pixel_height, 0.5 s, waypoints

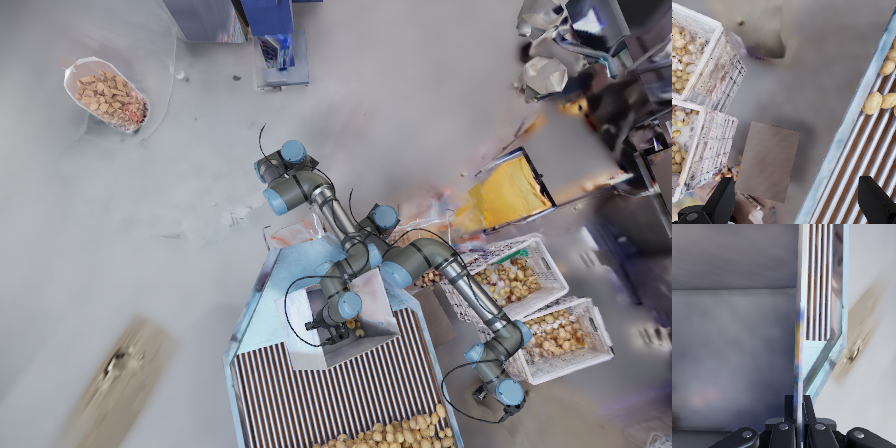R -88 1311 -188, -44 82 -36, -81 -54 -24, 7. L 583 1378 -406, 18 96 -21, -74 -1 -67, 88. Camera 1761, 0 99 16, 100 0 0

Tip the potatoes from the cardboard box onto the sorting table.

R313326446500500500493 L486382383500500500500
